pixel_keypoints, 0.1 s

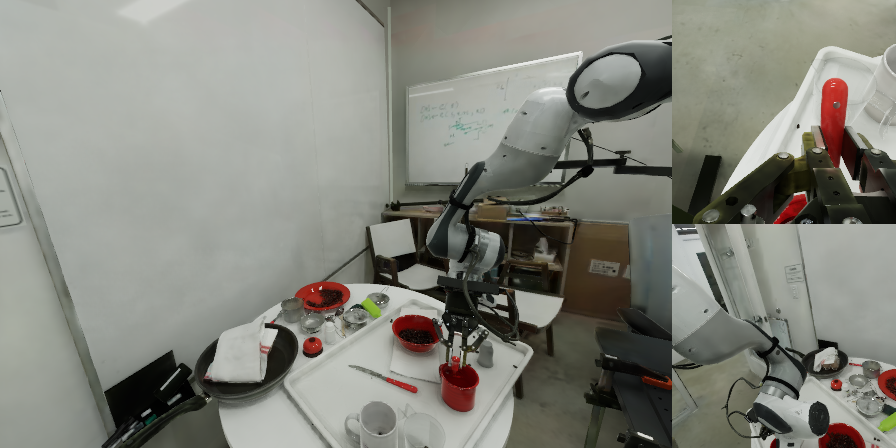R 277 319 625, -33 79 -51, -89 -8 45, 15. Camera 649, -6 -97 -25

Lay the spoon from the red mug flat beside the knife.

R631614463632690461623687451
